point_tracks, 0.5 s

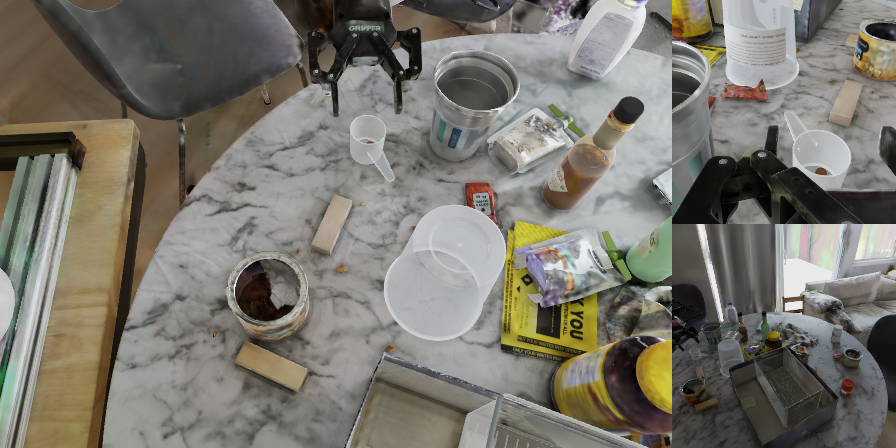R 39 -141 602, 5 99 -9, -100 4 -2, 70. Camera 549, 0 -45 -90
0: (362.5, 17.8, 0.613)
1: (403.5, 108.8, 0.603)
2: (331.2, 111.6, 0.601)

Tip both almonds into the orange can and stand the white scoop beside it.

0: (362.8, 41.0, 0.636)
1: (402.1, 129.2, 0.628)
2: (332.8, 132.0, 0.625)
